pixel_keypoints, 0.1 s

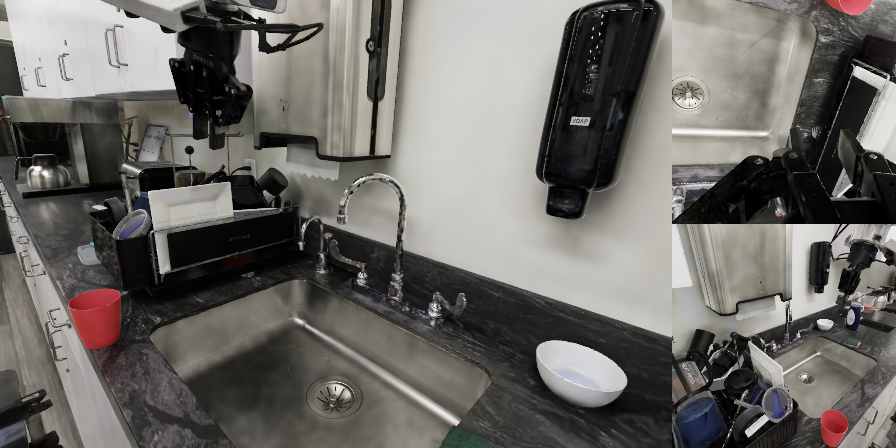R -183 -127 501, -21 81 54, -80 -47 39, 32. Camera 399, 4 -96 -28

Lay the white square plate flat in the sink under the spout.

R376247603384377590365361588
